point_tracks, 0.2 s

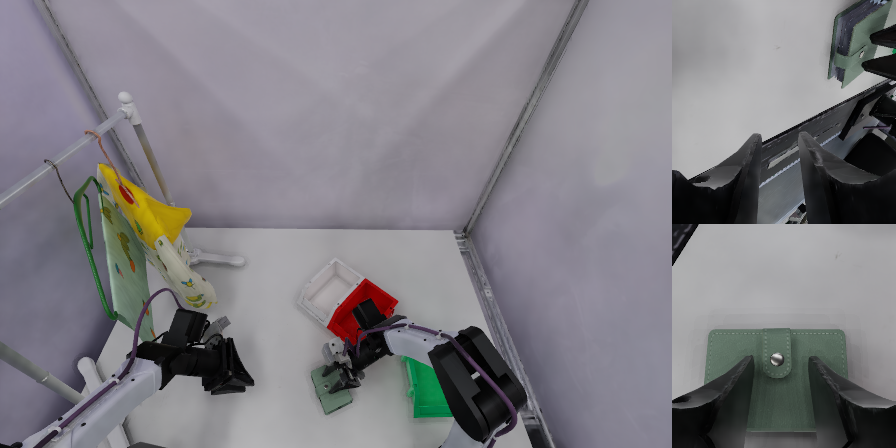R -18 393 785, -83 55 4, -41 -67 62, 38. L -215 374 744, 59 41 69, 75 -59 -29, 25. Camera 893, 3 -68 -73
0: (369.1, 355.8, 0.780)
1: (333.6, 393.3, 0.767)
2: (324.3, 370.5, 0.803)
10: (199.8, 378.8, 0.661)
11: (251.4, 378.2, 0.737)
12: (238.7, 386.6, 0.750)

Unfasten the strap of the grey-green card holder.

0: (369.2, 358.2, 0.781)
1: (334.0, 395.7, 0.769)
2: (324.8, 372.9, 0.805)
10: (199.8, 378.7, 0.661)
11: (251.2, 378.2, 0.738)
12: (238.9, 386.4, 0.750)
